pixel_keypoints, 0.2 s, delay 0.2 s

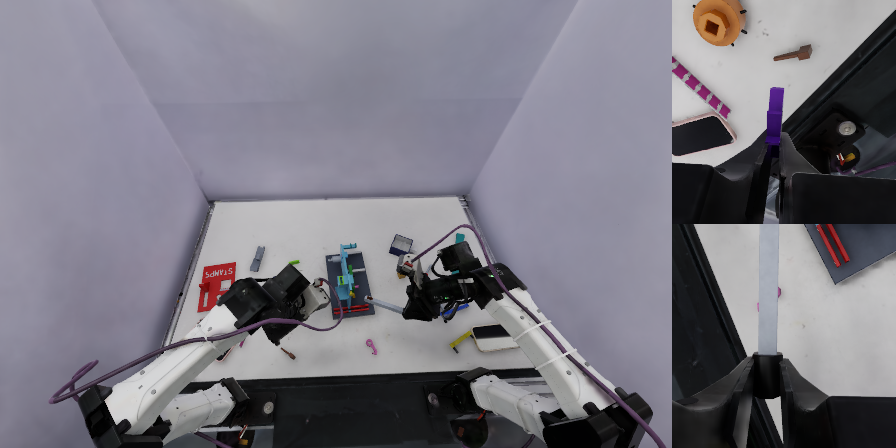R 185 225 686, -71 39 59, 36 -52 78, 20. L -136 271 666, 15 48 87, 58 67 -47, 7. Camera 878, 0 -62 -79

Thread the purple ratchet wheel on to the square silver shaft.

R590578359533575364538571358 L375703361420684396415676390
